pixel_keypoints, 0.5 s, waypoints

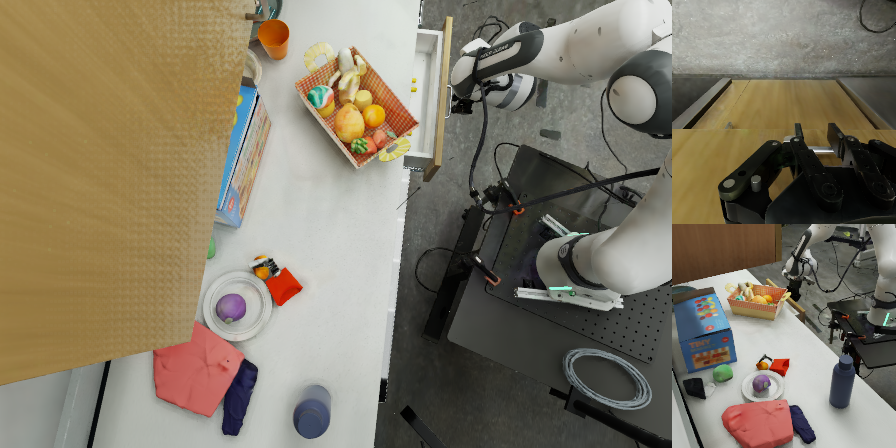R 346 -351 1211, -21 17 96, -13 97 -20, 34. Camera 995, 0 -20 -98

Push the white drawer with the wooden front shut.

R615288505593307502592328503
